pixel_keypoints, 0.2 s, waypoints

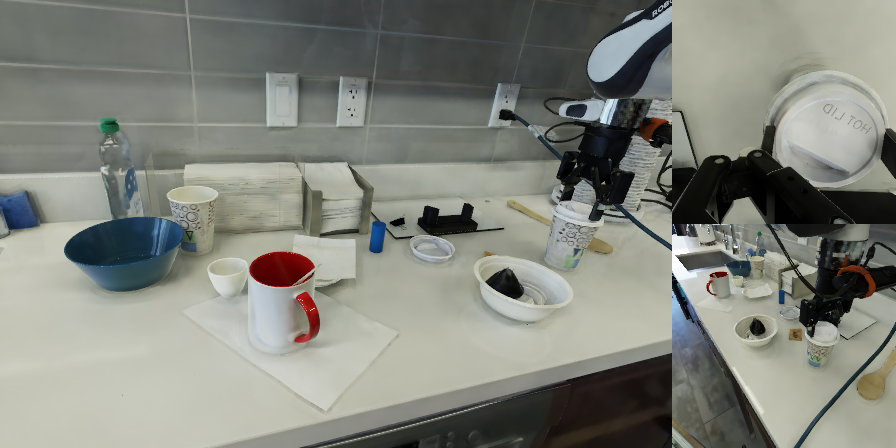R 479 -27 758, -7 90 43, 18 44 -88, 73. Camera 395, 8 -90 -44

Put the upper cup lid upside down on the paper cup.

R764391500726467497758494504
